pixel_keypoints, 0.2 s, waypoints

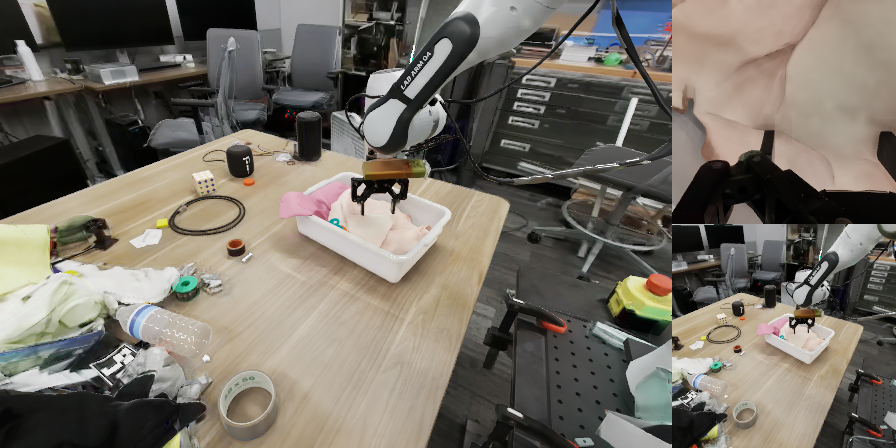R 109 -30 851, -1 82 57, -100 4 -7, 73. Camera 540, 2 -82 -58

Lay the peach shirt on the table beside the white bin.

R544432521558490523522492519
